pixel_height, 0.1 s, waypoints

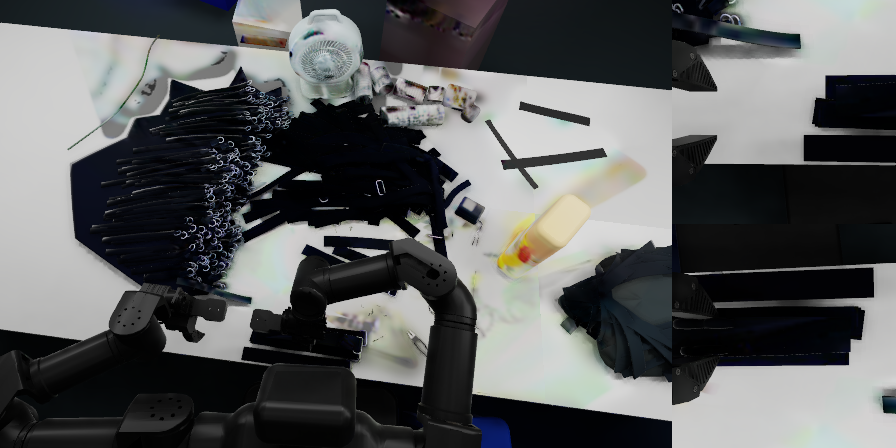R -66 1186 171, 0 100 -1, 14 1 99, 35. L -354 1156 194, 1 100 0, -14 0 -99, 42. Camera 1267, 1 92 39, 100 -1 0

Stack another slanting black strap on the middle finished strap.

R306340061500500500465 L202324110500500501499
